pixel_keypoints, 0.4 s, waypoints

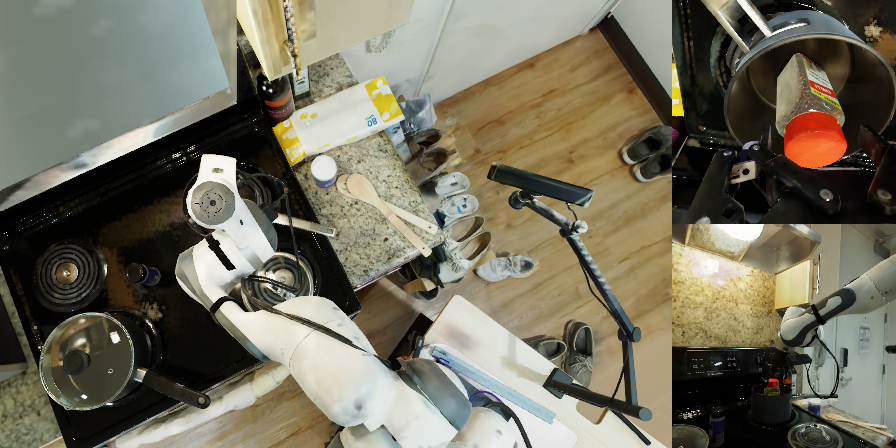R -271 -53 1061, -23 -6 97, -75 64 -14, 88. Camera 1223, 0 -20 -98

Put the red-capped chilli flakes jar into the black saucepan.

R379465454402440460361489459
